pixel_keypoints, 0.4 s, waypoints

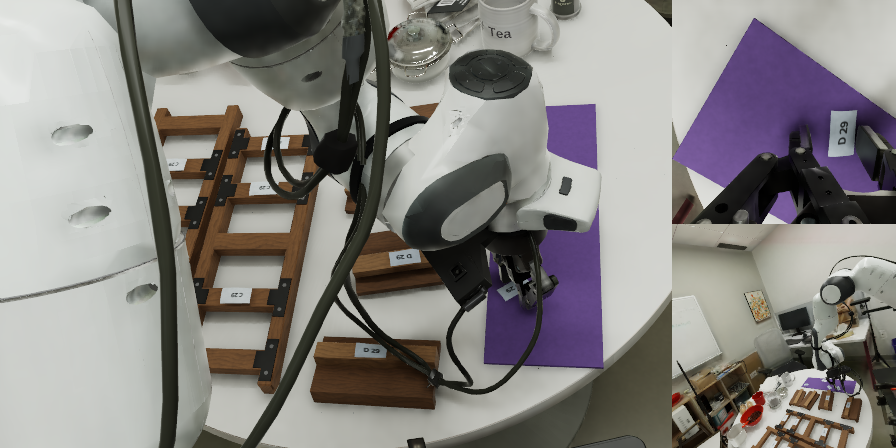R 212 72 945, 24 59 77, -40 -66 63, 40. Camera 853, -23 -57 -79

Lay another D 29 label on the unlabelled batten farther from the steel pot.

R671503502694620503662562504
